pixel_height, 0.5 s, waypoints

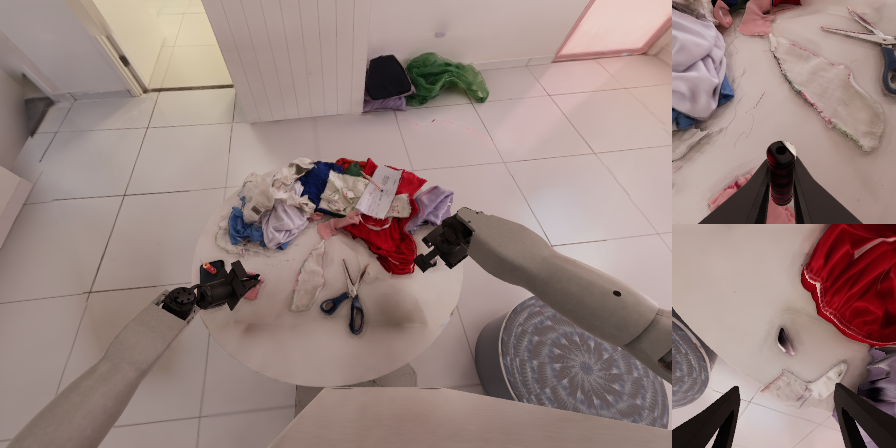R 295 765 304, 8 100 5, -58 1 82, 65. L -256 783 233, 61 64 47, 58 5 -82, 16. Base. Head 0 62. Camera 894, -2 88 47, 100 2 0

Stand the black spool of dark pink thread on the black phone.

R440254129500500500501 L220288104533449473485
